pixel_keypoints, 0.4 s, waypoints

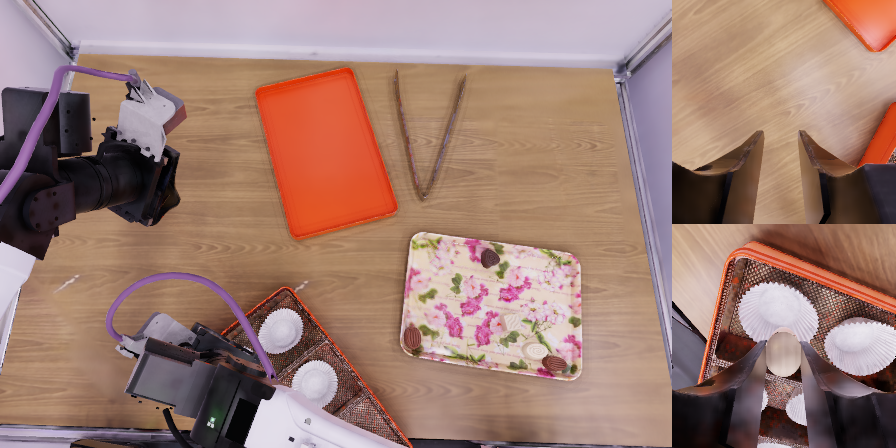R -157 211 635, -36 6 93, 50 -83 25, 27. L -237 -45 593, 29 -23 93, 86 49 -14, 29. Camera 752, 0 -29 -96

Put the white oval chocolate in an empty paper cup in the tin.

R406744559385729549401692547 L260477500343464500317440499
